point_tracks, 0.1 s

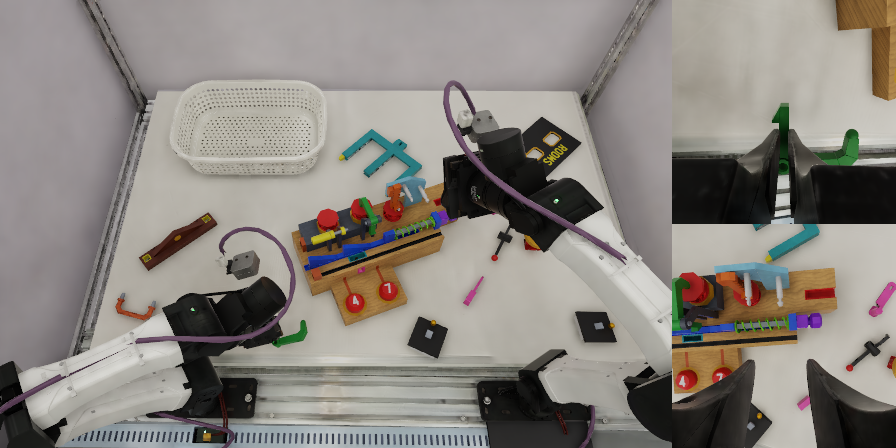R 208 -50 853, -24 -28 93, 96 -22 18, 44. L -116 190 921, 21 -2 98, 94 -28 -21, 7. Camera 958, -1 -50 -86
0: (494.2, 213.3, 0.742)
1: (439.8, 198.8, 0.848)
2: (473.7, 191.0, 0.859)
10: (249.1, 342.7, 0.803)
11: (280.3, 324.4, 0.918)
12: (267.1, 327.8, 0.924)

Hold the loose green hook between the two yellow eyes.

0: (444.2, 225.4, 0.736)
1: (400.0, 188.9, 0.830)
2: (435.0, 192.4, 0.846)
10: (244.3, 334.1, 0.796)
11: (269.4, 318.3, 0.914)
12: (261.4, 325.3, 0.916)
